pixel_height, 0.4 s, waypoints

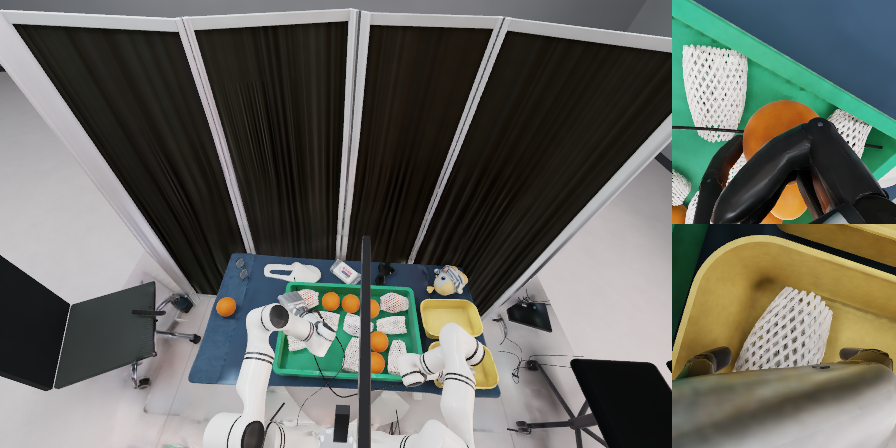R 456 1187 343, -10 93 35, 96 -1 28, 89, tips -16 74 138, -22 151 140, -26 81 85, -45 81 83, -54 83 61. L -139 1118 523, 15 98 9, -45 -1 89, 73, tips 15 80 132, 28 142 140, 27 81 83, 47 80 82, 56 81 61. Camera 1229, 2 75 67, 100 -2 0

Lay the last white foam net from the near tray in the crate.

R447366028500500500458t502512492i499487501 L296318058499500500477t500500500i500500500
